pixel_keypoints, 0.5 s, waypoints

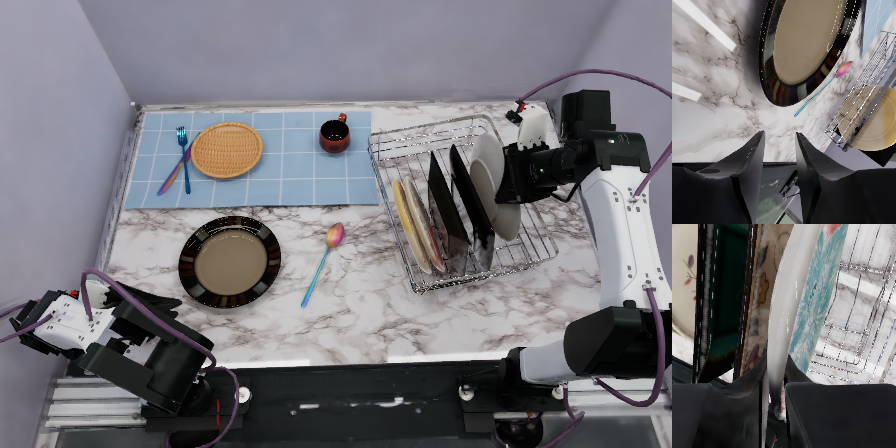R 302 -56 845, -38 0 92, 89 -25 37, 9. L -319 159 892, 37 -21 90, 33 -88 -34, 26. Camera 953, 1 -50 -86

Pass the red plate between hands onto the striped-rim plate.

R727417420665413433674405426 L286663500337607499332640501
